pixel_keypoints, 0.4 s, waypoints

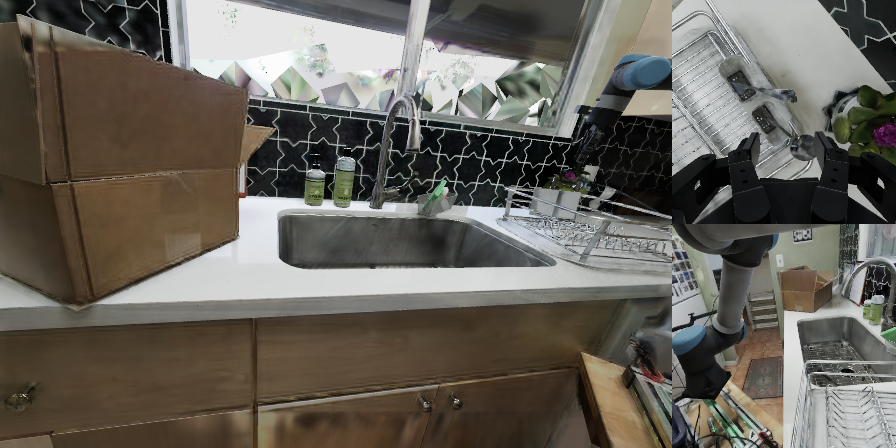R 854 -234 938, -14 87 47, 54 -33 78, 50. Camera 511, 10 -94 -33

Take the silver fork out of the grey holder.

R773353459734398507742400476
